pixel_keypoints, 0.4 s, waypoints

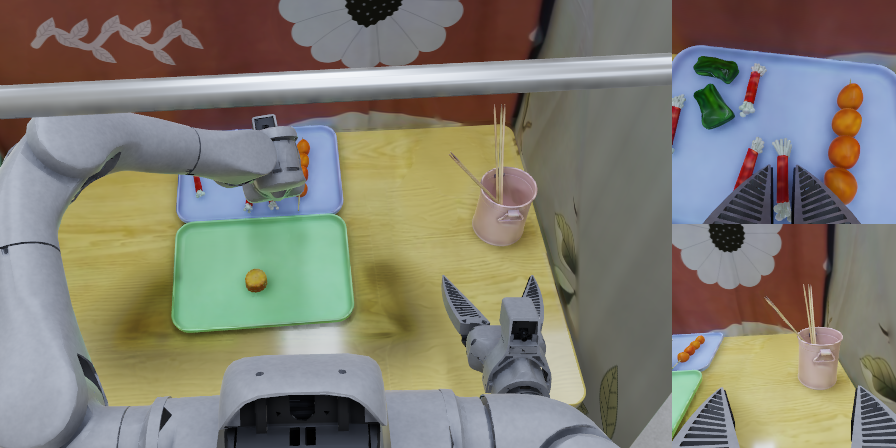R 227 90 1156, -1 -54 84, 100 0 2, 119. L -121 -64 1424, -11 9 99, 98 -17 13, 19. Camera 1149, 0 -58 -81

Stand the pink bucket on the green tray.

R669657507611578507697578507 L436425492442438492424443493
